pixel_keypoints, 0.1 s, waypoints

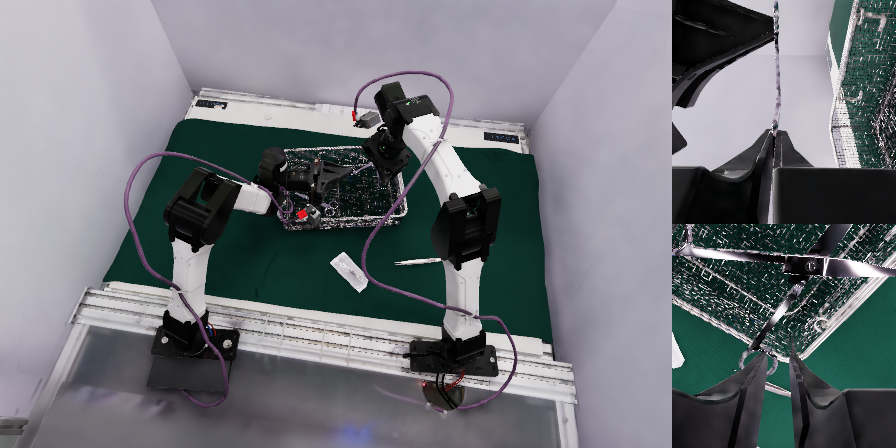R 127 -119 940, -18 28 94, 78 -54 31, 16. L 26 -134 963, 100 6 -2, -1 50 87, 3. Camera 932, 0 -48 -88

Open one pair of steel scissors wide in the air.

R566397500545432502554424499 L464420500510426497510420504
